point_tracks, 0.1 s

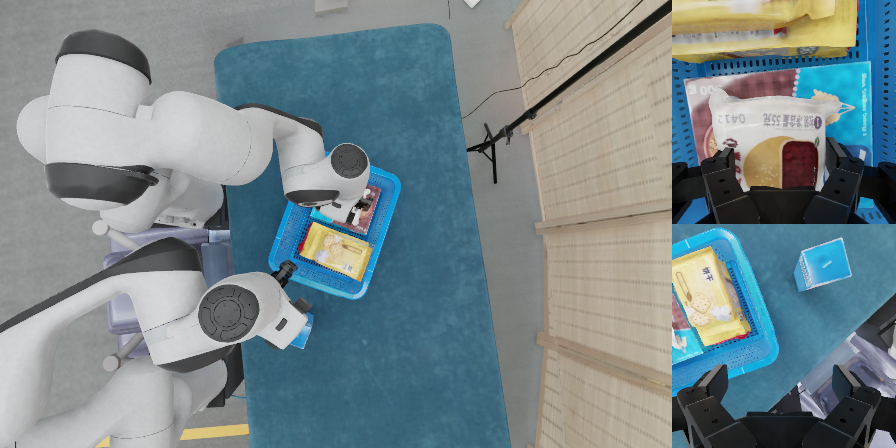R -129 136 803, 0 9 100, -63 77 -7, 85. L 25 -62 1064, 0 17 99, -92 -39 7, 66. Camera 1136, 0 -9 -100
0: (261.2, 296.7, 0.684)
1: (289.1, 271.1, 0.807)
2: (255.9, 311.3, 0.800)
10: (346.4, 189.4, 0.945)
11: (330.7, 194.7, 1.067)
12: (360.1, 207.2, 1.061)

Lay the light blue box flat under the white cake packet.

0: (261.3, 296.7, 0.684)
1: (289.2, 271.0, 0.807)
2: (255.9, 311.4, 0.800)
10: (346.7, 190.3, 0.953)
11: (331.3, 195.8, 1.074)
12: (360.3, 208.5, 1.068)
